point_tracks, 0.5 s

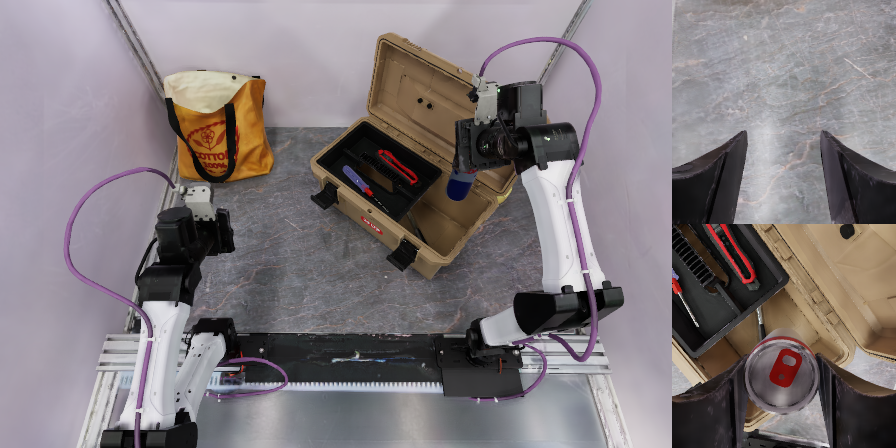R 282 -138 789, -14 -22 97, 98 -18 10, 52. L -274 15 849, 1 -47 88, 100 -1 -2, 56. Camera 954, -3 -49 -87
0: (500.0, 162.8, 0.673)
1: (452.3, 162.1, 0.785)
2: (484.1, 156.6, 0.792)
10: (198.9, 259.3, 0.743)
11: (233.0, 230.3, 0.848)
12: (200.1, 230.7, 0.850)

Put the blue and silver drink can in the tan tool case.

0: (494.6, 162.3, 0.684)
1: (450.6, 159.0, 0.797)
2: (479.8, 154.0, 0.801)
10: (198.7, 259.3, 0.743)
11: (233.1, 230.3, 0.848)
12: (200.0, 230.6, 0.850)
